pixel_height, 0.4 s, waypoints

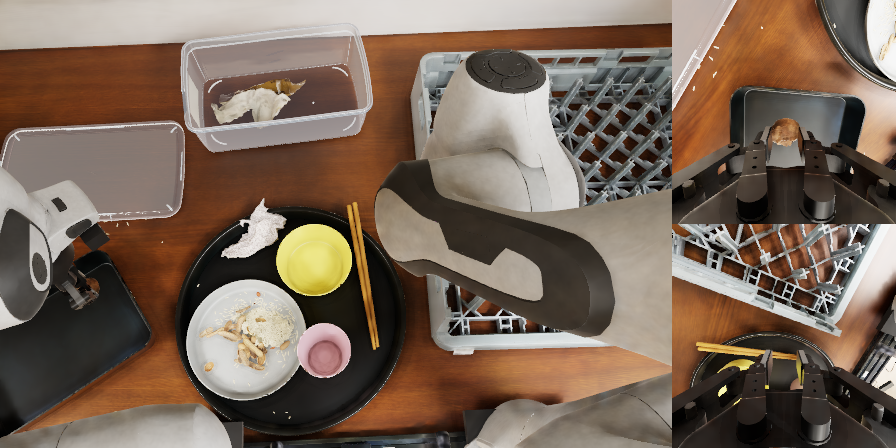R 121 721 250, -8 98 -16, 39 -11 -91, 27. L -371 789 213, 0 100 -7, 66 -5 -75, 27. Camera 889, 0 93 37, 100 0 0

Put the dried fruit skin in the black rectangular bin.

R347288152497501506501 L067290099502500496473
